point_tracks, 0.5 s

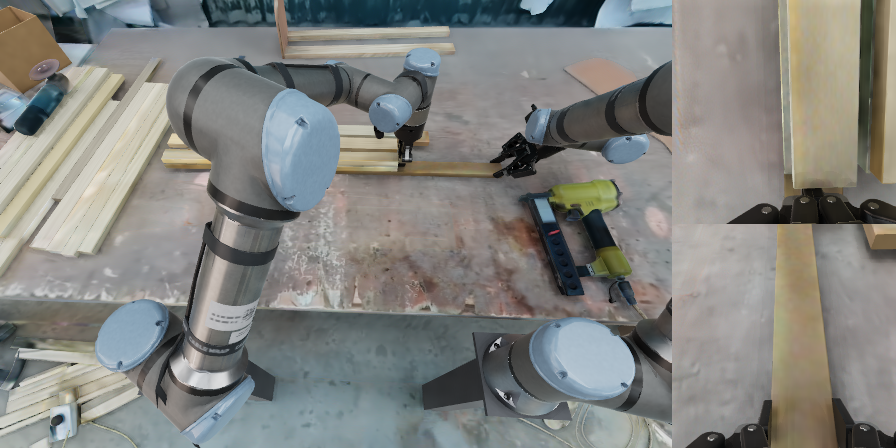R 466 -162 945, -62 38 68, 6 -85 52, 45. L 191 -178 944, 3 52 85, 6 -85 52, 1. Camera 757, -3 -52 -85
0: (539.5, 145.9, 0.863)
1: (498.3, 176.9, 0.928)
2: (493.9, 159.9, 0.962)
10: (408.2, 131.2, 0.842)
11: (401.5, 160.3, 0.949)
12: (401.8, 165.6, 0.939)

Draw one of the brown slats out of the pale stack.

0: (555.3, 146.0, 0.863)
1: (511.5, 171.6, 0.939)
2: (509.6, 165.1, 0.952)
10: (408.2, 131.2, 0.842)
11: (401.4, 160.3, 0.949)
12: (401.8, 165.5, 0.939)
